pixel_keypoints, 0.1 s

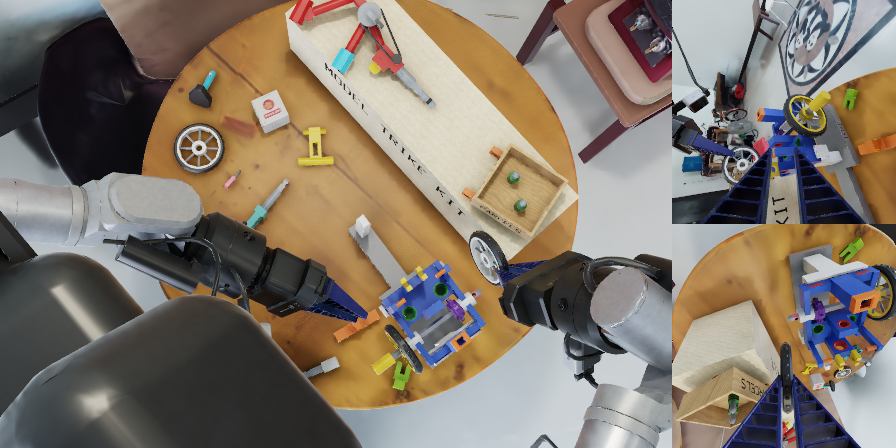R 218 63 1112, -31 -8 95, -87 42 -25, 12. L 25 120 1122, 82 47 32, -47 25 84, 24. Camera 1312, 0 -16 -99

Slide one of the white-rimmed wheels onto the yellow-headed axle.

R714604524676580522664592526 L445582512513650509527647511
